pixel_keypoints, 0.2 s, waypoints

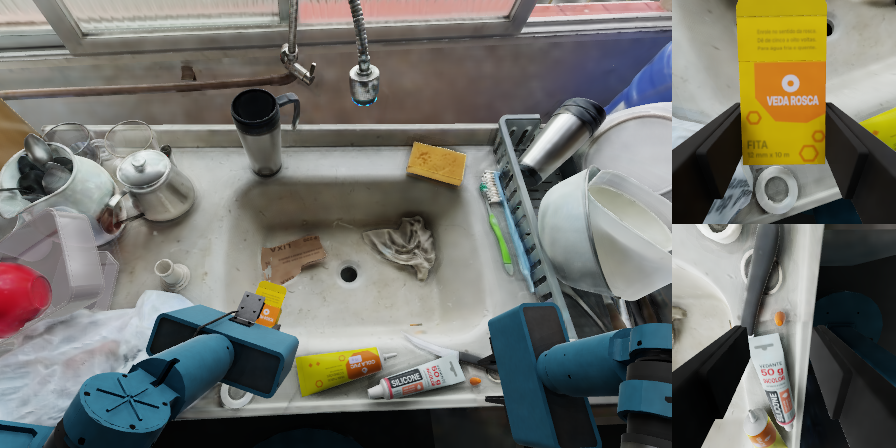R 220 219 507, -4 44 89, 4 90 -44, 40. L -112 150 519, 8 11 99, 95 28 -10, 43. Camera 615, 4 -44 -89

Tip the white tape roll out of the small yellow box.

R702723500651697502661771498 L393617563436599557397601544
